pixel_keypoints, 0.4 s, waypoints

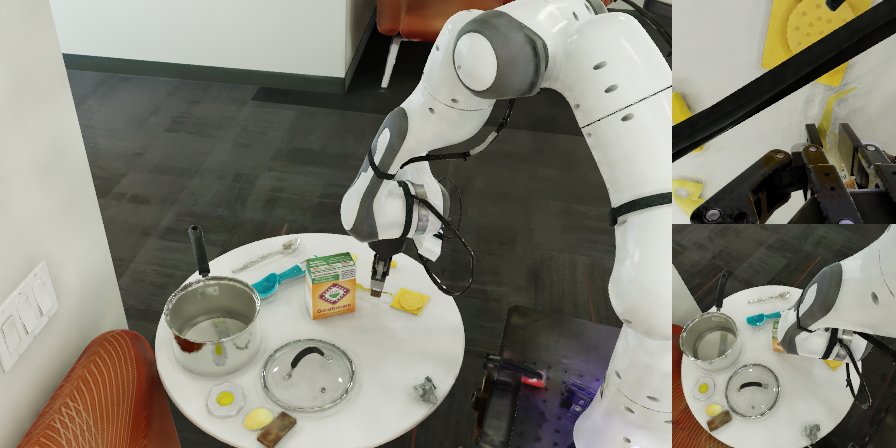R 85 130 1404, -10 79 61, -20 58 -79, 20. Camera 973, 0 -81 -59

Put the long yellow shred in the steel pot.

R548425423541500421539509431
